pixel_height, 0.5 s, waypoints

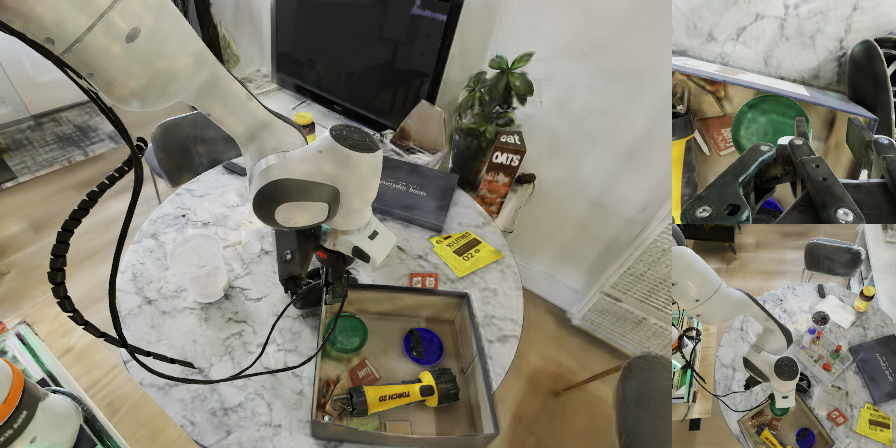R 0 582 404, -9 100 0, -18 -2 98, 35. Camera 742, 2 70 71, 100 -3 0

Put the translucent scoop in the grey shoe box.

R261234169497505507499
